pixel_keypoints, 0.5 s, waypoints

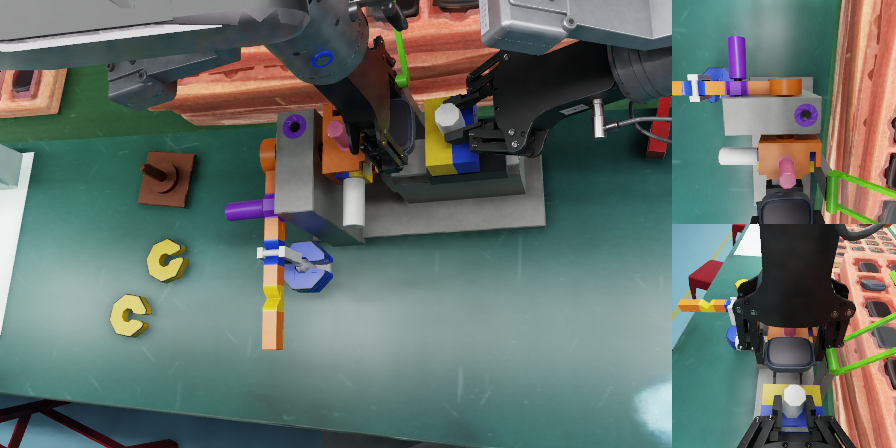R 104 -86 554, -65 16 74, 1 -97 22, 20. L 45 -84 553, 37 21 90, -1 -97 24, 52. Camera 696, -34 -22 -92

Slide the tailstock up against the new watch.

R759276503625378504624322502 L518293569562331552562412565
